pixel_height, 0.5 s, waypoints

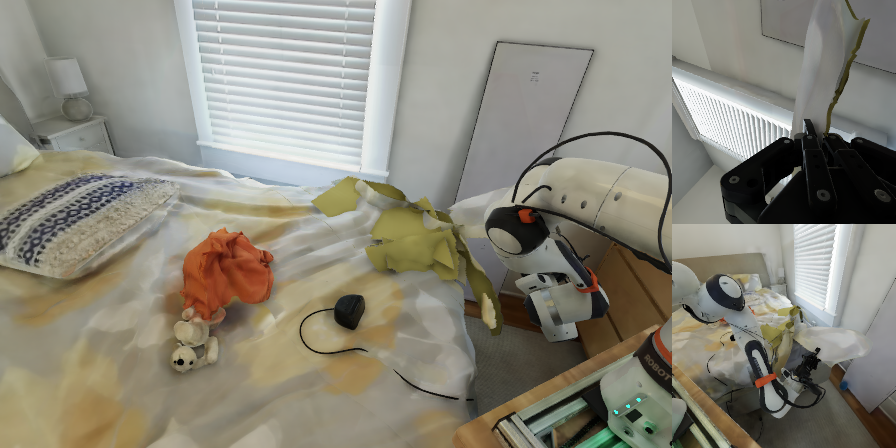R 603 628 928, -13 -43 89, 16 88 45, 6. Camera 712, 2 56 83, 100 -4 0

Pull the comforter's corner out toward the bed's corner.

R521225090499500500494
